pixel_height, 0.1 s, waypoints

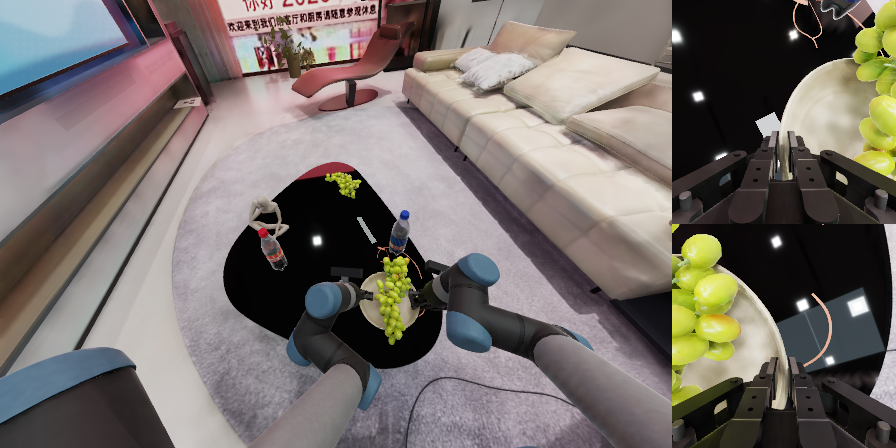R 211 722 248, -25 97 6, 93 26 -25, 10. L 30 718 295, 34 85 40, 93 -26 -25, 8. Camera 781, -6 76 65, 100 8 0

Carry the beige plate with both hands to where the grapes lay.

R411304064500500501490 L354291068500501501492
